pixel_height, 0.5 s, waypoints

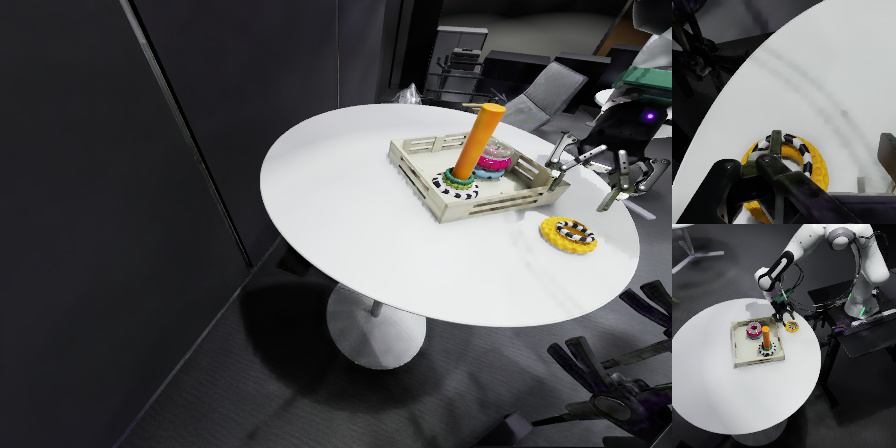R 431 263 321, -48 68 -55, -76 -1 66, 72. Camera 350, 1 72 69, 100 -1 0

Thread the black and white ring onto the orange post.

R595216073501490497501
